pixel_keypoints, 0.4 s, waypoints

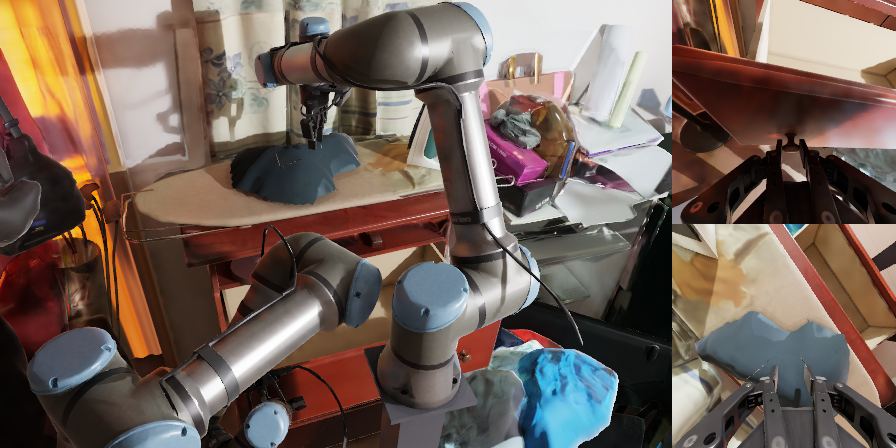R -55 -224 1445, 0 80 61, -34 57 -75, 44. L -134 434 1246, -3 22 98, 92 -37 11, 29. Camera 817, 0 -80 -61

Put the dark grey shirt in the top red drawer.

R479318501481377490478381512 L438786500446772499439777501
